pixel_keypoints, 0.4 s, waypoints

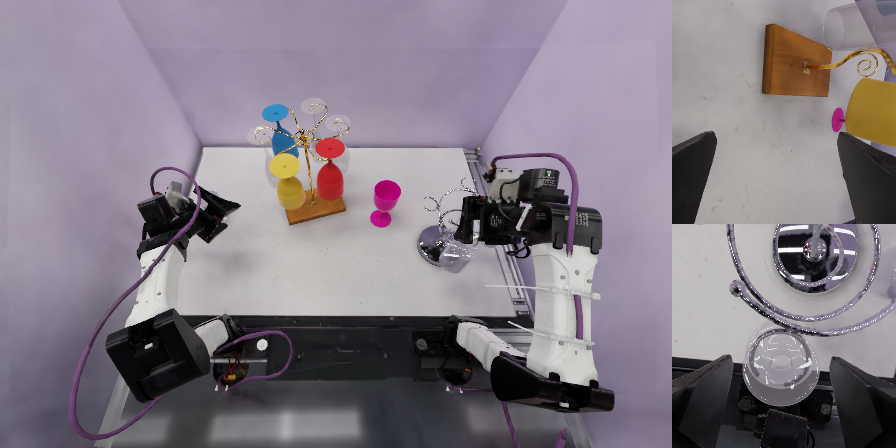R 326 25 660, -10 -5 99, 99 0 10, 74. L -311 -25 800, 29 -45 85, 59 -62 -52, 91. Camera 858, 0 -51 -86

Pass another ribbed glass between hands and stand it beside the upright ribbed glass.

R673523501617515500656515501 L370533420408474407414529410
